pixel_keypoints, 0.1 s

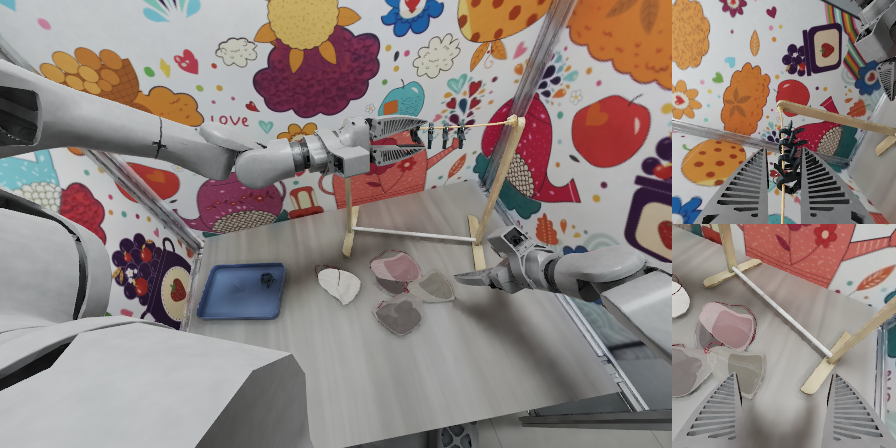R 366 103 708, -8 8 99, 81 -58 11, 119. L 170 -185 564, 95 -23 21, 8 83 56, 44. Base. Head 15 54. Camera 818, -14 -59 -80

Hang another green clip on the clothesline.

R672564500619583500659535500 L526385489579395492582344486 B500500500
